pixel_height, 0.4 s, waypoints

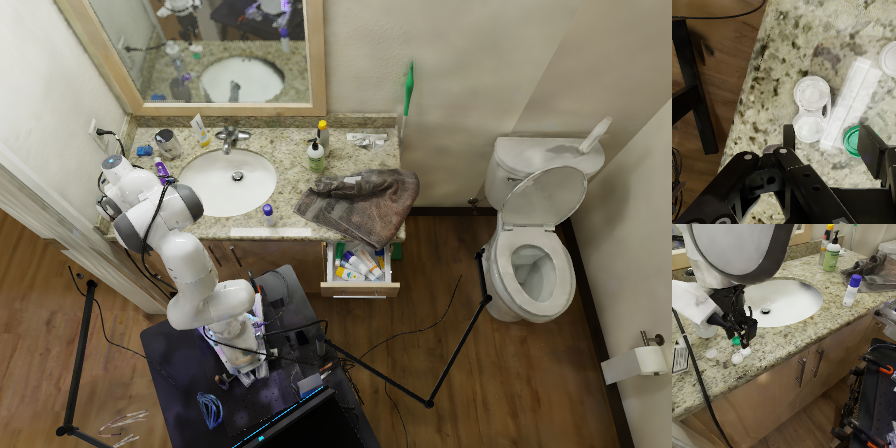R -717 1459 806, 0 100 -1, -32 1 95, 50. Camera 1518, 0 89 46, 100 0 0

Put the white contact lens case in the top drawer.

R157221008500504500499
